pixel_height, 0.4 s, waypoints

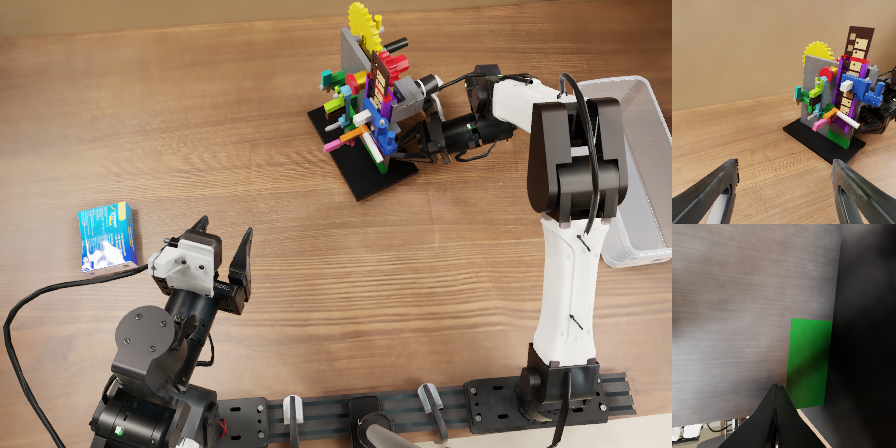R 94 837 466, -94 32 -12, 29 93 21, 0. L -143 648 248, 26 14 95, 96 0 -27, 57. Camera 891, -1 93 37, 100 1 0

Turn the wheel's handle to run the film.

R382157051497496504500 L225232243500500500501
